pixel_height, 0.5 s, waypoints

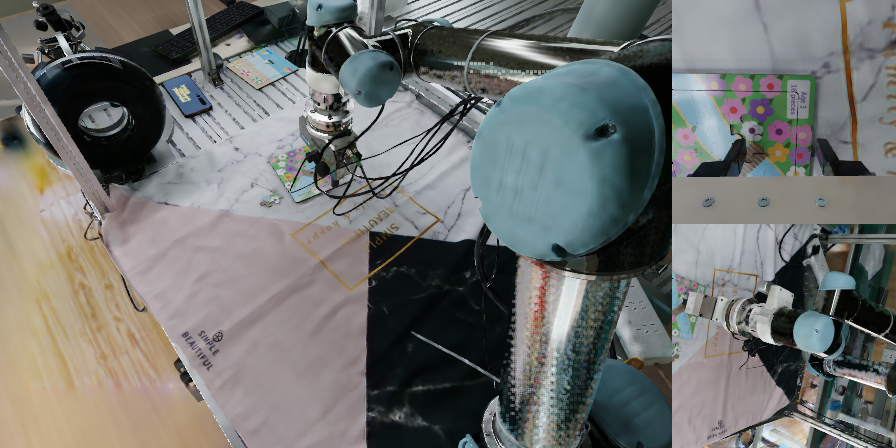R -1 672 641, -1 100 3, 50 3 -87, 60. Camera 696, 2 80 60, 100 -3 0

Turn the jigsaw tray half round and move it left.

R328178012500500500499
